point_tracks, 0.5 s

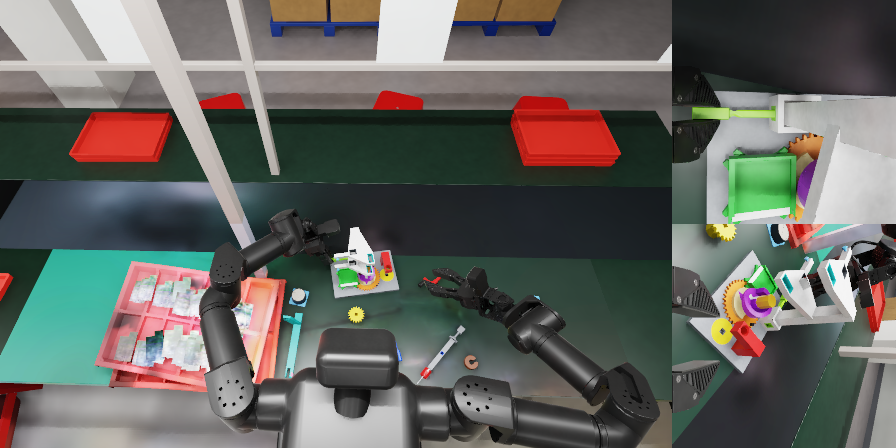R 315 179 1222, -62 -19 76, 67 -64 39, 43. L -26 135 1422, 35 47 81, 13 83 -54, 12. Camera 1319, -2 -53 -85
0: (464.1, 290.2, 1.131)
1: (426.4, 285.1, 1.210)
2: (437.2, 271.8, 1.234)
10: (316.9, 246.0, 1.324)
11: (329.7, 263.0, 1.413)
12: (328.7, 255.6, 1.430)

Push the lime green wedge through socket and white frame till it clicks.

0: (464.1, 290.3, 1.131)
1: (426.3, 285.2, 1.210)
2: (437.3, 271.8, 1.234)
10: (320.9, 245.2, 1.324)
11: (333.4, 260.9, 1.416)
12: (332.8, 256.3, 1.427)
